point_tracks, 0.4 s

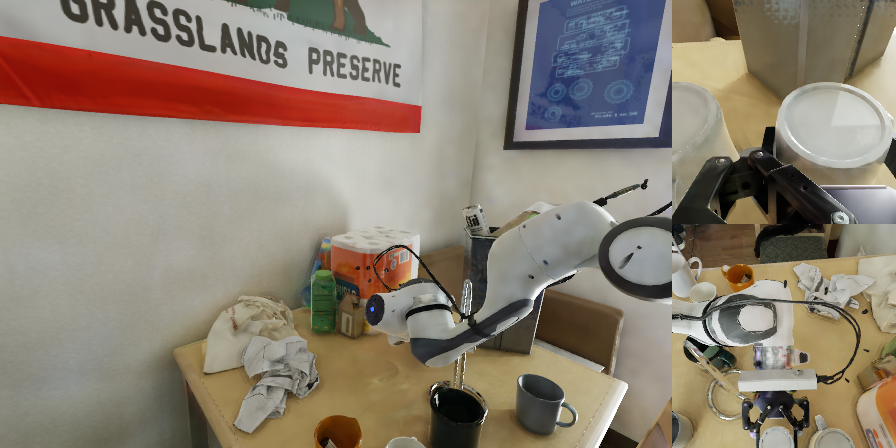R 328 316 931, 71 36 60, 58 19 -80, 76. Camera 573, 2 -98 -21
0: (428.0, 327.3, 0.859)
1: (436.9, 327.2, 0.969)
2: (465.6, 342.5, 0.893)

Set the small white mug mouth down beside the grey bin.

0: (428.1, 327.4, 0.860)
1: (443.1, 330.2, 0.954)
2: (459.7, 339.1, 0.909)
